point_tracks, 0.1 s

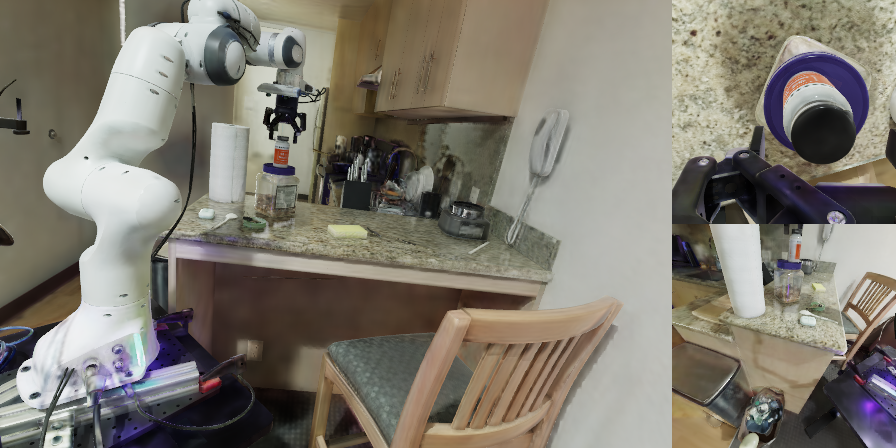R -185 -285 1188, -15 95 26, -94 -22 25, 87. Camera 358, 14 -95 -29
0: (286.5, 105.5, 1.157)
1: (296.7, 144.1, 1.175)
2: (268.9, 139.2, 1.202)

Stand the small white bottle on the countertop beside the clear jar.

0: (286.1, 110.8, 1.150)
1: (296.6, 149.6, 1.171)
2: (268.6, 144.5, 1.197)
